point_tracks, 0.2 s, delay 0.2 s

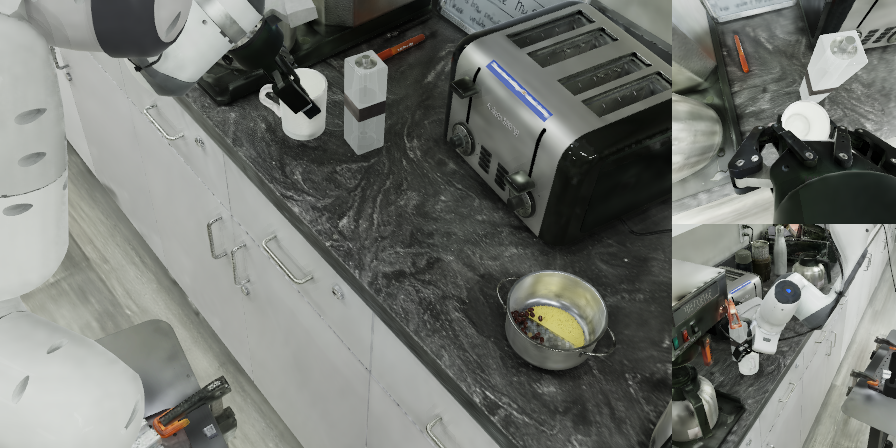R -43 -189 1252, 51 44 74, 29 72 -63, 72. Camera 888, 0 -67 -74
0: (260.1, 47.0, 1.163)
1: (298.5, 76.5, 1.281)
2: (315.6, 115.7, 1.223)

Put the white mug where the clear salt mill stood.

0: (260.6, 45.1, 1.156)
1: (303.1, 83.8, 1.261)
2: (312.9, 105.5, 1.228)
